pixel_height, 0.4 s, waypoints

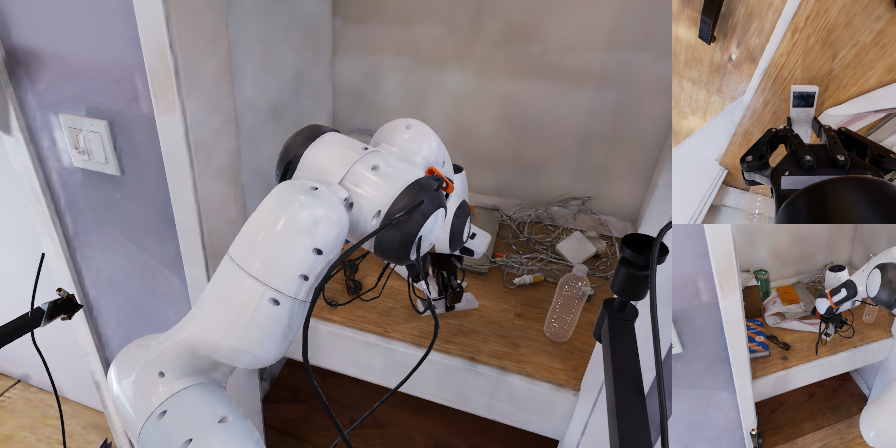R 248 831 922, 12 99 2, -20 0 98, 41. Camera 889, 0 56 83, 100 0 0

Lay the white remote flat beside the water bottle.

R445299068500499502461
